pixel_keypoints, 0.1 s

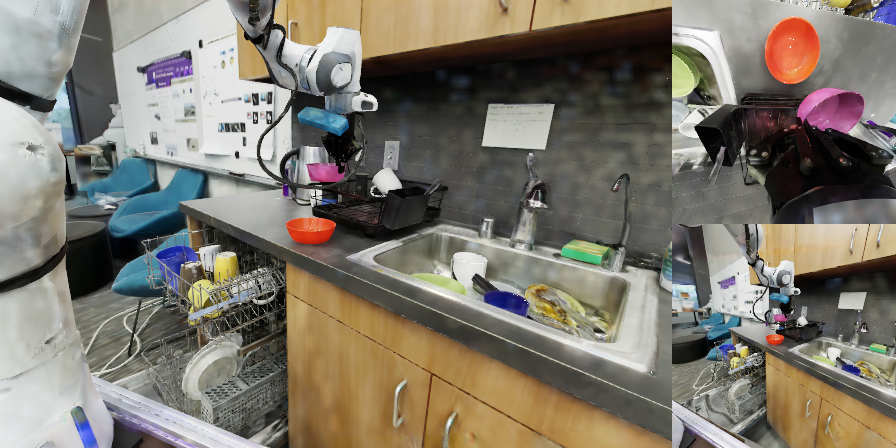R 13 -158 922, -2 81 58, -74 -40 54, 6. Camera 296, 3 -96 -27

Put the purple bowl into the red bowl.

R497365452497430461492427456
